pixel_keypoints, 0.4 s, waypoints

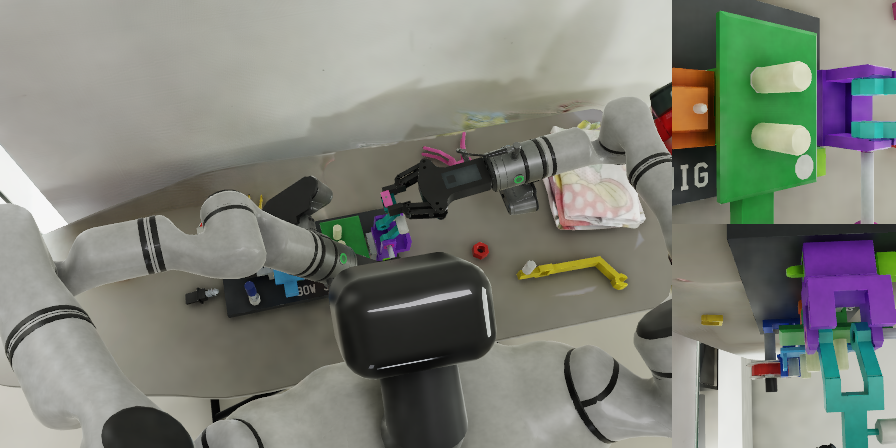R 82 -34 810, -96 27 6, 22 86 -46, 24. L 93 90 847, 63 25 73, 75 -45 -49, 15. Camera 870, 0 -48 -88

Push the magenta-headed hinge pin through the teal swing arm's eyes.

R640429501555456494560473508 L511556505566576509555584501
